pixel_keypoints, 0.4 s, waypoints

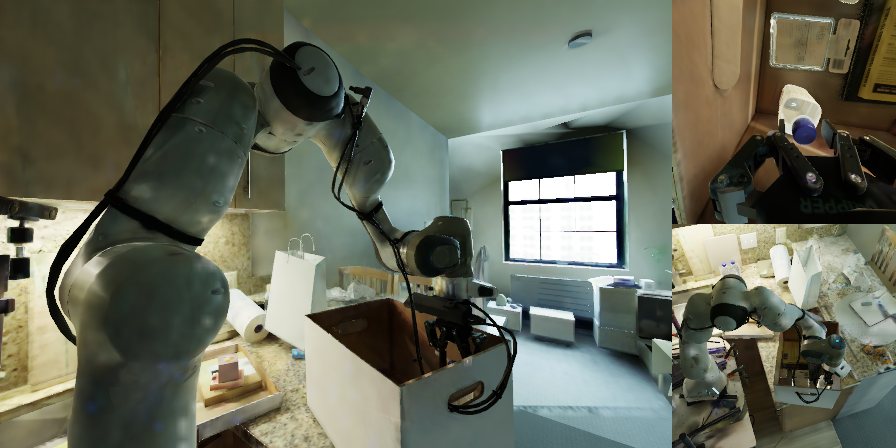R 271 331 611, 1 100 -1, -60 1 80, 52. Camera 498, -1 -100 1

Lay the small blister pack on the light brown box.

R614620495633709489600690499
